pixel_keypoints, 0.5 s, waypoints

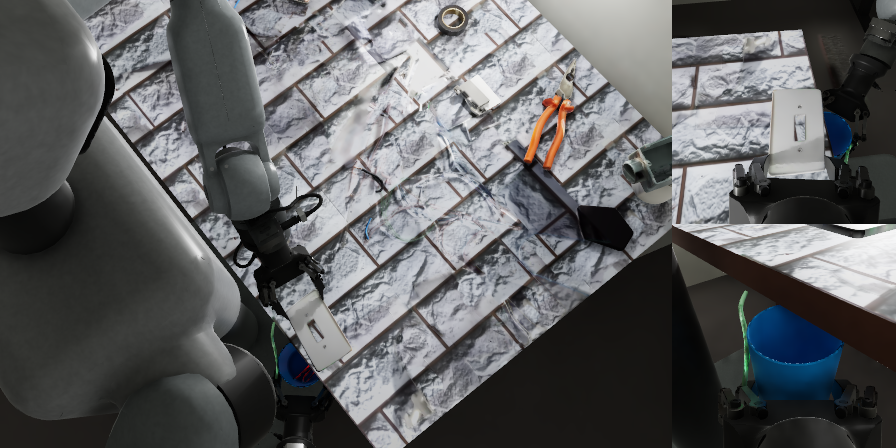R -60 260 1238, 3 -65 76, 100 4 -1, 79. L -53 136 1103, 30 68 67, -86 50 -12, 65. Camera 1149, 0 -24 -97

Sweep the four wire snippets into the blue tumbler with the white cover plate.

R464791501453707500484709501 L458498522479575524497549521
